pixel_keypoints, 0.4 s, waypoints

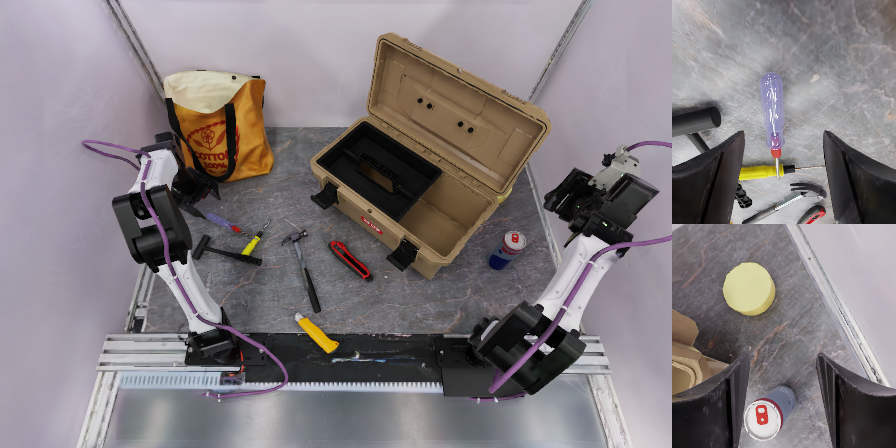R 510 -54 830, 25 -48 84, 91 42 -3, 56. L -366 -52 1053, -2 35 94, 49 -82 31, 61. Camera 954, -3 -49 -87

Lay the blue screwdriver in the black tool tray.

R744532461714486476752510459 L358448503380462501365493502
